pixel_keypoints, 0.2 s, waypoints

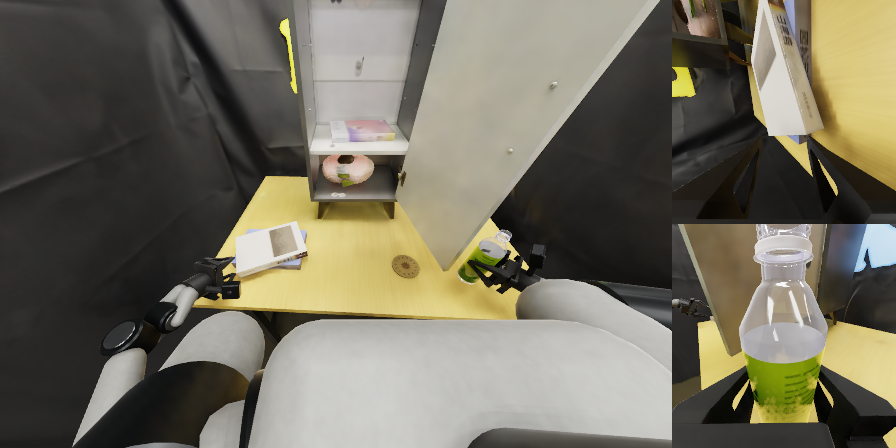R 404 95 544, -74 -47 49, 68 -52 52, 58. L -329 135 589, 27 -25 93, -9 96 28, 55. Base. Camera 597, -1 -71 -70

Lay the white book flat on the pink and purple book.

R689587500636561504642538496 L357610501396591502393556493 B500500500
